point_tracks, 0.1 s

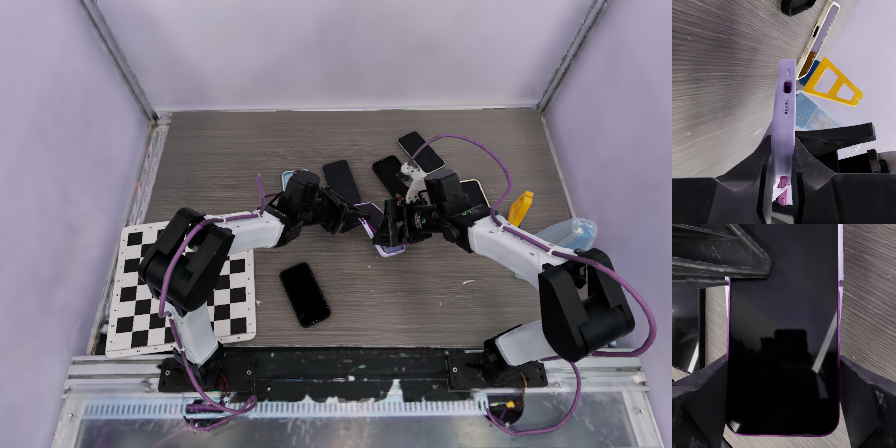R 119 25 967, -64 0 77, 76 -16 63, 75. L 61 -20 991, 74 -12 66, 32 -81 -50, 11. Camera 953, -2 -48 -87
0: (431.1, 236.0, 0.874)
1: (373.7, 238.6, 0.937)
2: (402.1, 231.3, 0.996)
10: (323.3, 221.5, 0.912)
11: (364.6, 210.0, 0.983)
12: (359.9, 221.0, 0.999)

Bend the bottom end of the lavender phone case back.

0: (430.3, 237.6, 0.874)
1: (375.2, 239.3, 0.941)
2: (399.8, 233.7, 0.992)
10: (323.7, 220.7, 0.913)
11: (363.8, 210.7, 0.988)
12: (360.9, 217.7, 0.998)
